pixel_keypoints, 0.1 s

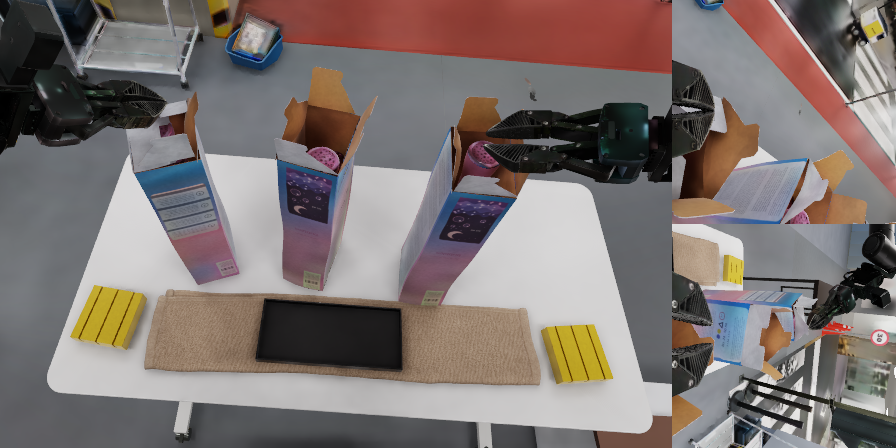R 204 -107 588, -93 -9 37, 24 -90 37, 17. L -254 -170 648, 56 -22 80, 53 83 -14, 0. Camera 937, 5 -50 -86

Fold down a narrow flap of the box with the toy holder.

R761381500655397499658358501 L243350524330354520323337520
